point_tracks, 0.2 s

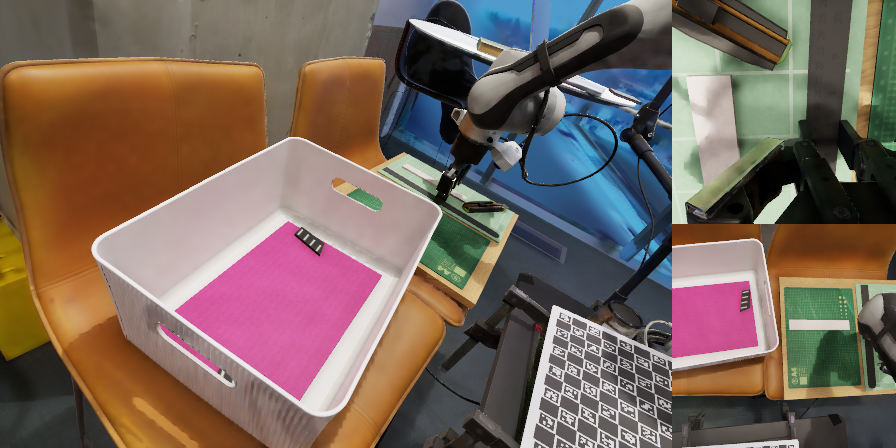R 262 -65 877, -28 77 58, -57 35 -74, 26. Camera 440, 27 -76 -60
0: (465.4, 155.4, 0.808)
1: (444.9, 195.2, 0.895)
2: (438.4, 200.8, 0.860)

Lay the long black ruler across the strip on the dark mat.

0: (466.0, 146.1, 0.782)
1: (443.0, 189.5, 0.859)
2: (440.1, 191.9, 0.844)
